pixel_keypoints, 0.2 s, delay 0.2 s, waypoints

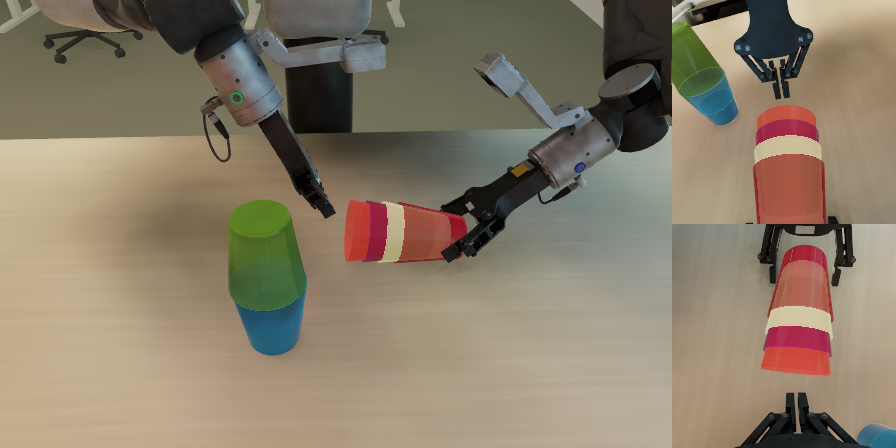R -12 -19 616, 45 74 50, 14 50 -86, 2. L 137 15 646, -79 58 22, -5 -42 91, 69. Camera 437, -1 -79 -61

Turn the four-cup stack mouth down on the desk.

R439370503495478504495491512 L693443509600499498616542504
